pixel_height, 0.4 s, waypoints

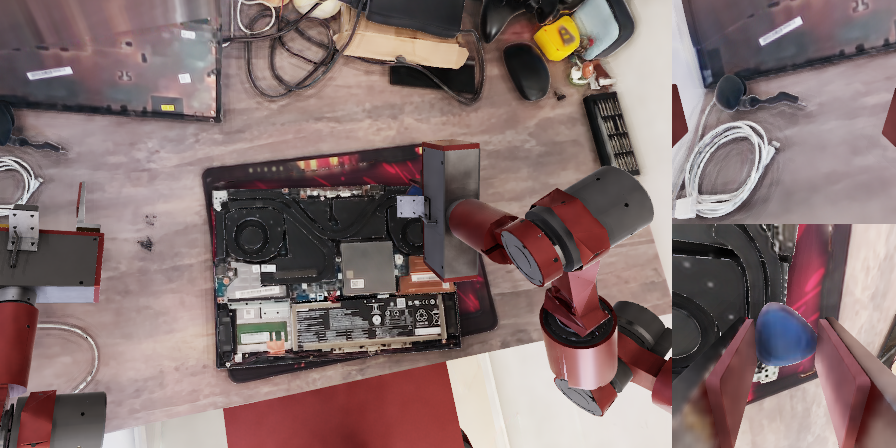R 226 605 182, 1 90 43, -13 -43 89, 28. L -278 609 162, -14 39 91, 95 30 2, 92. Camera 686, 16 96 21, 99 -17 0

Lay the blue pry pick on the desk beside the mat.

R313219097500502537495 L037191078500500500499
